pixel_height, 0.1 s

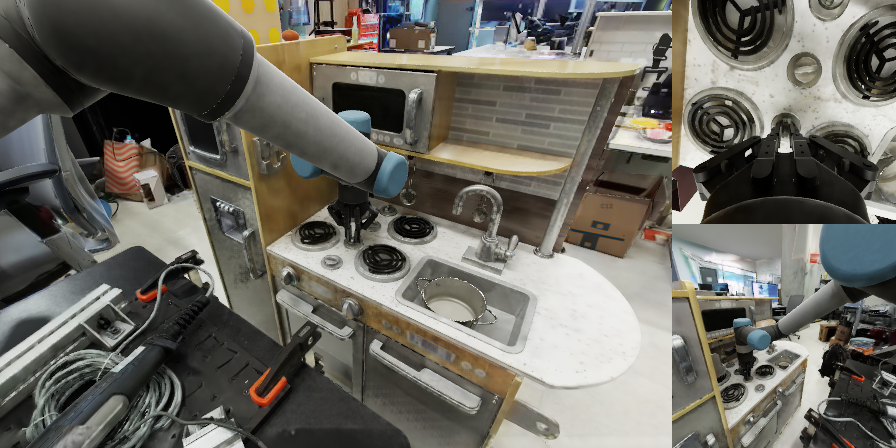R 29 485 693, -1 100 0, 95 1 -30, 13. Camera 581, -2 55 84, 100 3 0

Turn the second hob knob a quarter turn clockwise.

R353234096500509500500
